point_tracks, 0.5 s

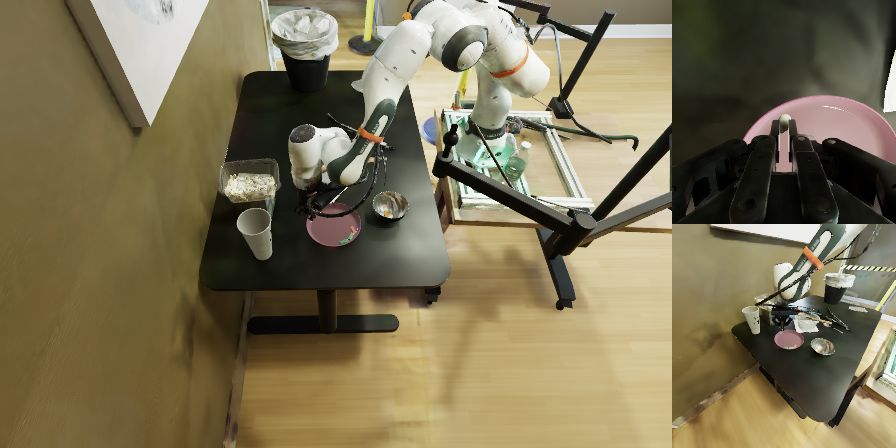R -81 -27 1253, 2 62 78, 63 -62 47, 11. Camera 1037, 0 -60 -80
0: (308.9, 191.4, 1.159)
1: (308.7, 218.8, 1.245)
2: (314.7, 213.2, 1.260)

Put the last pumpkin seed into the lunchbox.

0: (300.7, 155.8, 1.061)
1: (299.9, 187.1, 1.150)
2: (304.3, 183.6, 1.160)
